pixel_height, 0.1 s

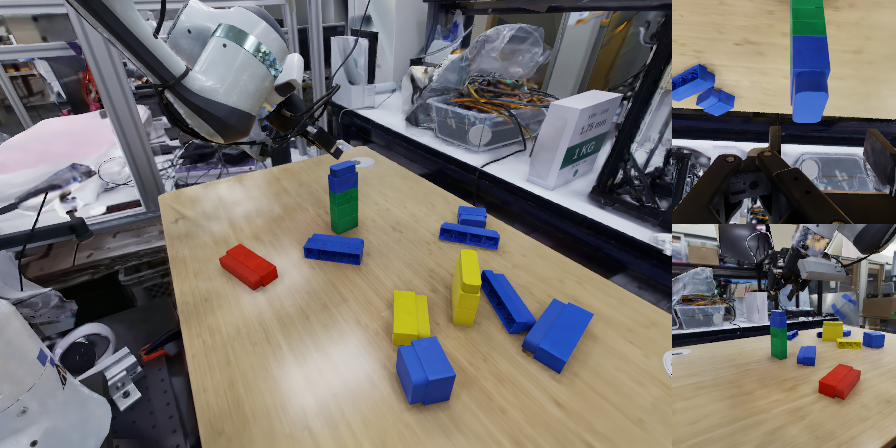R -27 258 679, 57 73 38, -54 -1 84, 63. Camera 474, -2 55 83, 100 4 0

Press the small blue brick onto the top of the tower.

R326145228500498500501
